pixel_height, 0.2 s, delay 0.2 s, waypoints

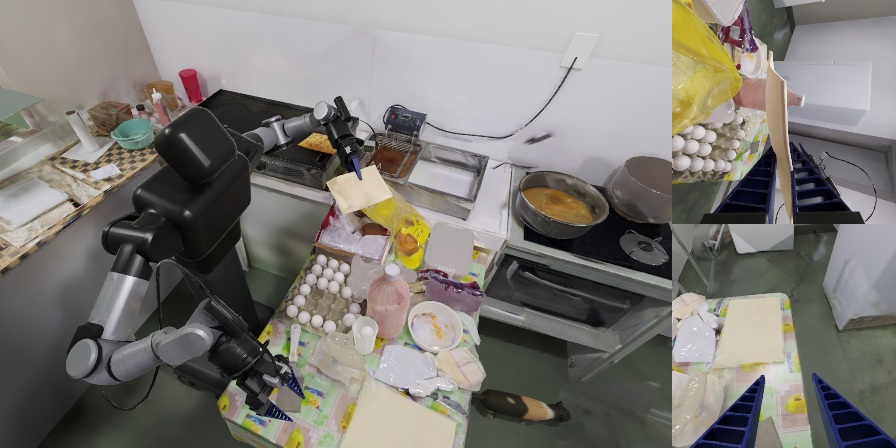R -90 857 241, 70 61 -37, -46 0 -89, 51. L 83 745 923, 40 37 -84, 16 -93 -33, 15. Camera 1108, 0 72 69, 100 0 0

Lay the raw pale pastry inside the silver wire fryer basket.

R296407251500500500499 L366171370499491499497
